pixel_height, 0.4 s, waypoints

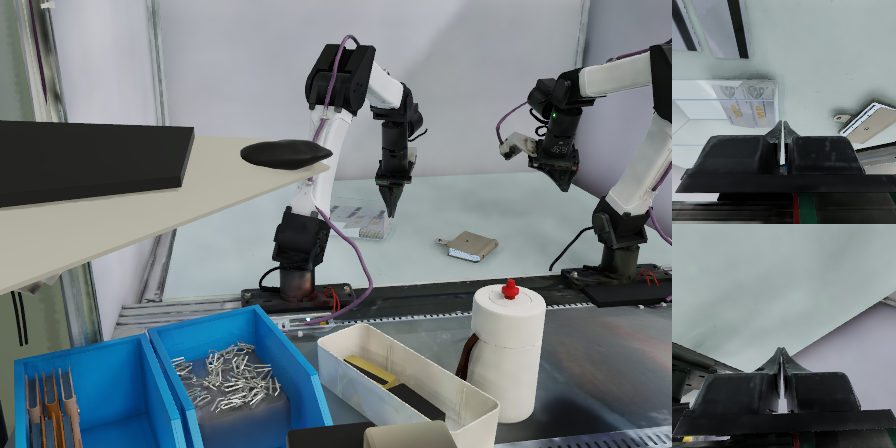R 496 410 1361, -1 92 38, 20 -37 91, 0. L 127 474 1379, 5 98 18, 96 0 -27, 0. Camera 534, 0 35 94, 100 0 0

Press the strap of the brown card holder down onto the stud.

R543195113493472498500 L406212060494506488515
